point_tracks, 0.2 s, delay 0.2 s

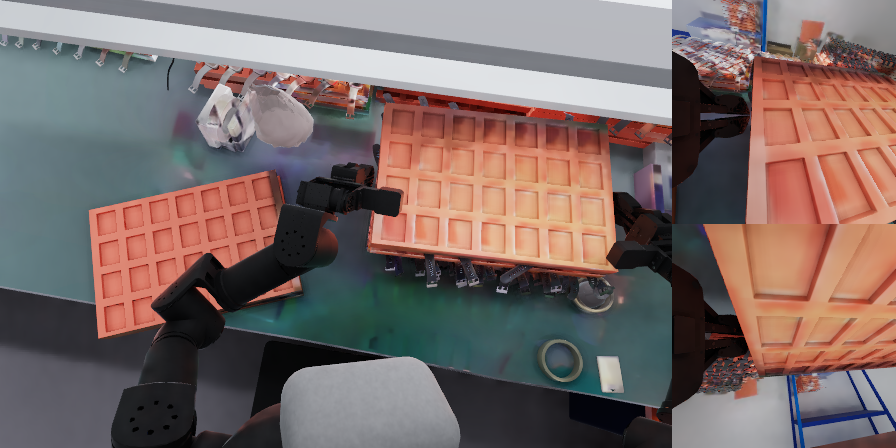R 610 -63 960, -16 -60 78, 7 -80 -60, 0. L 79 -111 978, 42 -25 87, -10 94 32, 0. Camera 1125, 0 -29 -96
0: (645.1, 228.7, 0.867)
1: (604.6, 199.8, 0.966)
2: (608.6, 192.4, 0.954)
10: (350.3, 184.4, 0.873)
11: (369.9, 179.8, 0.981)
12: (371.0, 171.3, 0.975)

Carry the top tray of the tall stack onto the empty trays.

0: (640.9, 230.3, 0.882)
1: (601.6, 201.6, 0.981)
2: (605.5, 194.3, 0.969)
10: (350.1, 188.9, 0.891)
11: (369.5, 184.5, 1.000)
12: (370.5, 176.1, 0.994)
